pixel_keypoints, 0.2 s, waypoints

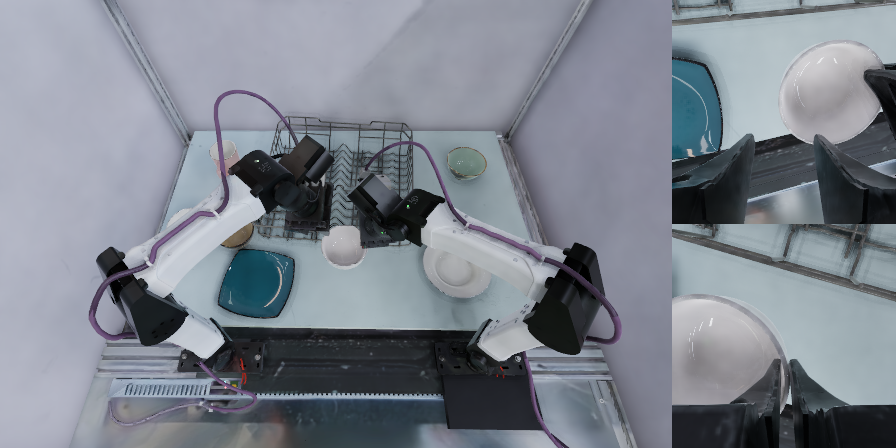R 71 39 775, -20 4 98, 98 -8 20, 5. L -43 10 716, 25 17 95, 97 4 -26, 42. Camera 855, -2 -51 -86

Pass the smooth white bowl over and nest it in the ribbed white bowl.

R551520473527518476534518475 L460496495492512496469511495
